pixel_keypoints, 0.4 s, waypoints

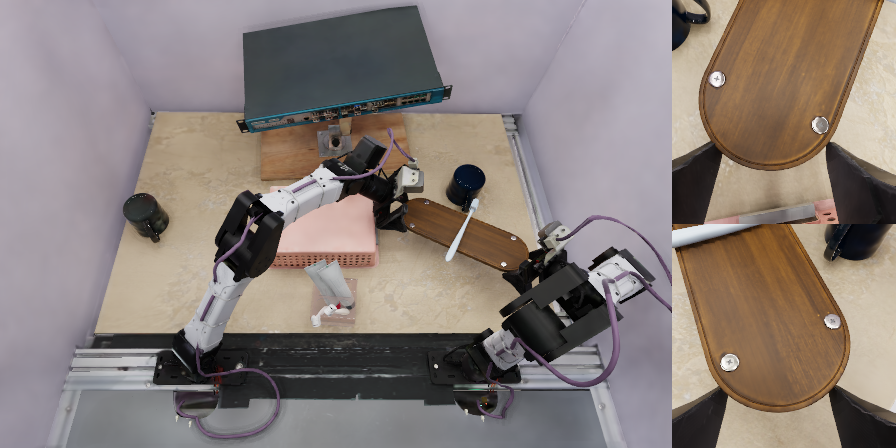R 414 92 923, -51 -36 78, 79 -56 26, 74. L 169 -26 1003, 85 37 38, -14 84 -52, 78. Camera 970, 1 -48 -88

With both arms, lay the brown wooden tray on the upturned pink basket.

R719549502653540480673501490 L509447438555494442554445439
